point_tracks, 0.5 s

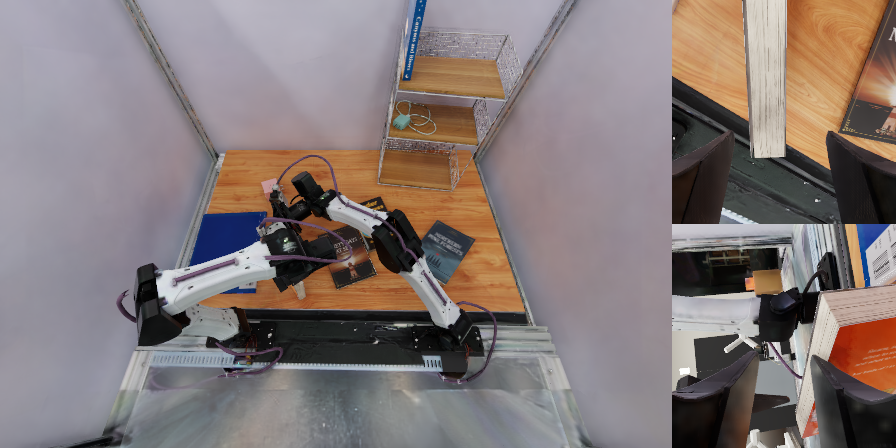R -187 51 799, -82 56 -11, 14 40 90, 38. L -114 137 744, -23 9 97, 83 -51 24, 64. Camera 864, -1 -51 -86
0: (307.2, 218.9, 0.812)
1: (270.3, 237.6, 0.773)
2: (277.2, 244.2, 0.825)
10: (299.6, 277.7, 0.628)
11: (308.2, 264.9, 0.754)
12: (282.2, 281.4, 0.734)

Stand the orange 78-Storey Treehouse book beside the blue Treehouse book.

0: (307.2, 222.2, 0.827)
1: (270.8, 240.5, 0.790)
2: (278.3, 247.3, 0.842)
10: (298.7, 277.6, 0.679)
11: (305.8, 266.8, 0.806)
12: (281.1, 281.7, 0.782)
